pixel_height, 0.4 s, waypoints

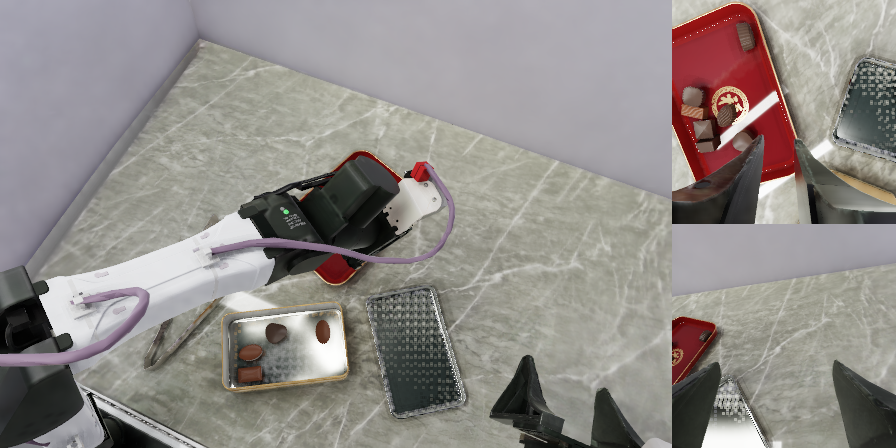R 251 541 42, 37 0 93, 92 18 -36, 89. L 47 636 257, 53 76 37, 45 12 -89, 26. Camera 773, -1 92 40, 100 1 0

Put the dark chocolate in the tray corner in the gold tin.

R570382233500500500500 L408191082488473493497
